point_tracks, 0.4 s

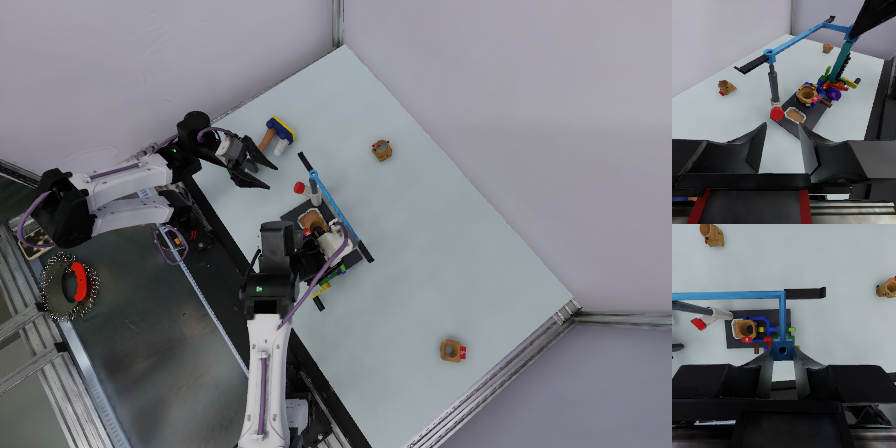R -20 79 733, 60 -18 78, 53 82 -22, 29. L -175 -127 844, 95 32 4, -30 92 -24, 50. Camera 955, 0 -26 -97
0: (289.5, 274.6, 0.640)
1: (321.7, 249.8, 0.739)
2: (332.9, 267.9, 0.728)
10: (225.1, 160.4, 0.840)
11: (264.3, 187.4, 0.836)
12: (273.8, 163.7, 0.853)

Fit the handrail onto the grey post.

0: (289.2, 274.7, 0.644)
1: (322.3, 252.4, 0.742)
2: (330.5, 265.5, 0.734)
10: (225.1, 160.4, 0.840)
11: (264.2, 187.5, 0.836)
12: (273.8, 163.6, 0.853)
